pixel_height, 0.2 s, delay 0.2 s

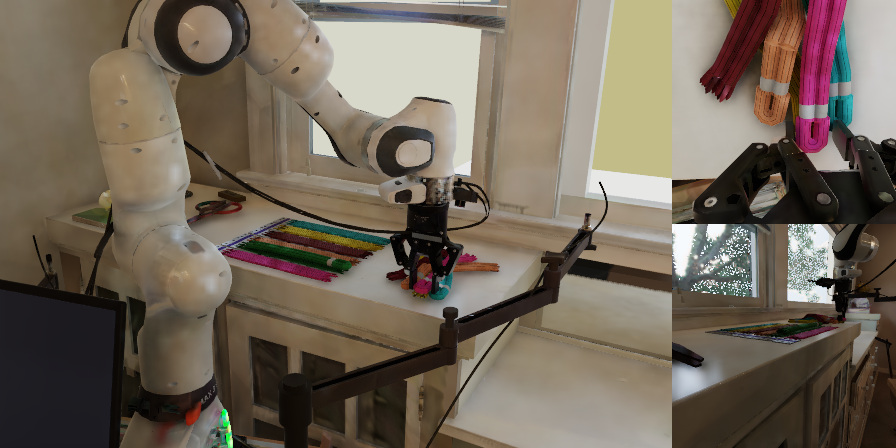R 169 488 1108, 0 100 0, 86 0 -51, 41. Camera 513, 0 32 95, 100 -1 0

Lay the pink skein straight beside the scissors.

R423284028500499500501
